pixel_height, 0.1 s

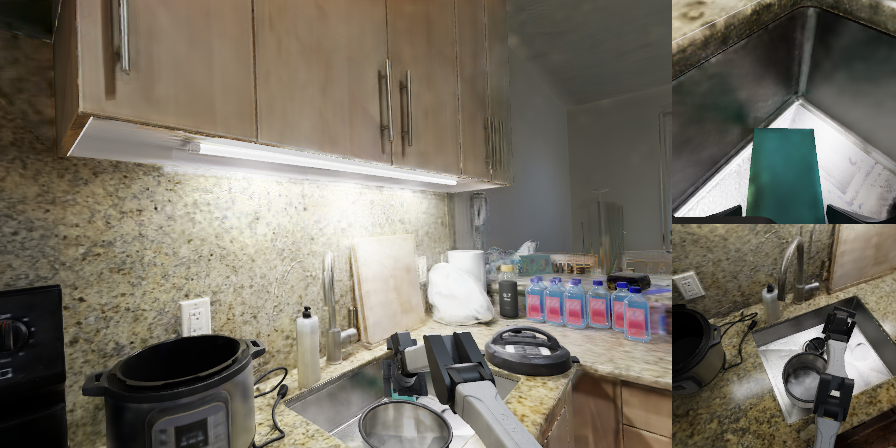R 186 533 1002, 5 61 79, 100 -1 -5, 74. Camera 576, 0 -1 100, 100 4 0

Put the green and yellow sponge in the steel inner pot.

R405405026499500500499
